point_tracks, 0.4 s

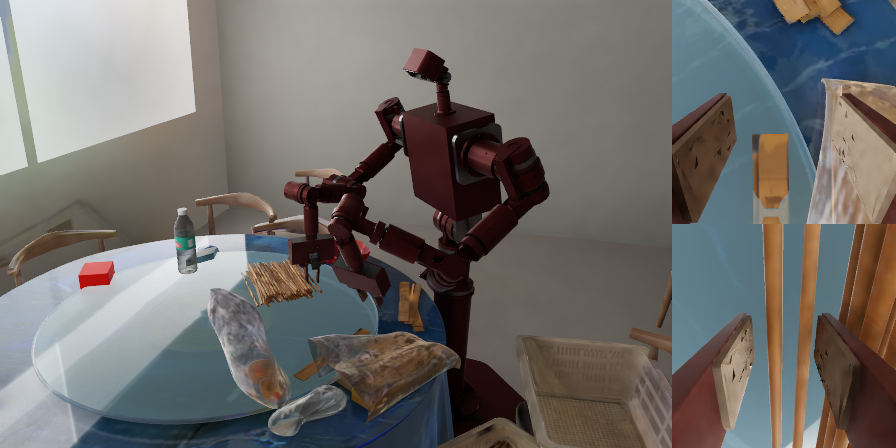R -78 178 1920, 0 94 34, -94 12 -32, 28. L 96 202 1594, 31 68 67, 78 22 -58, 43. Camera 871, 0 -94 -34
0: (311.5, 244.4, 1.880)
1: (319.0, 277.6, 1.928)
2: (305.0, 279.8, 1.913)
10: (359.2, 271.3, 1.513)
11: (381.4, 302.5, 1.575)
12: (362.2, 295.5, 1.612)

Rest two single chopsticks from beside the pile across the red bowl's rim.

0: (311.4, 245.7, 1.881)
1: (319.1, 278.8, 1.929)
2: (304.9, 281.0, 1.914)
10: (359.1, 271.3, 1.513)
11: (381.4, 302.5, 1.575)
12: (362.1, 295.5, 1.612)
